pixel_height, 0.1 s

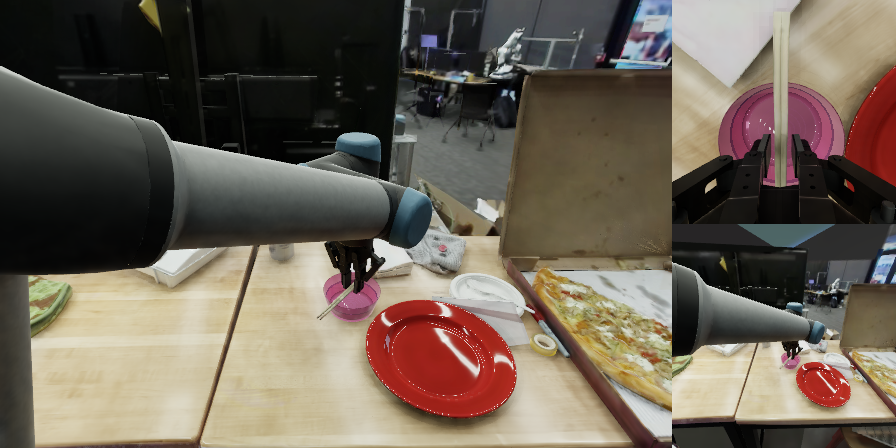R 42 459 586, 0 100 0, 81 0 -58, 20. Camera 525, 1 48 88, 100 -2 0

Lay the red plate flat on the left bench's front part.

R354264112500500500499
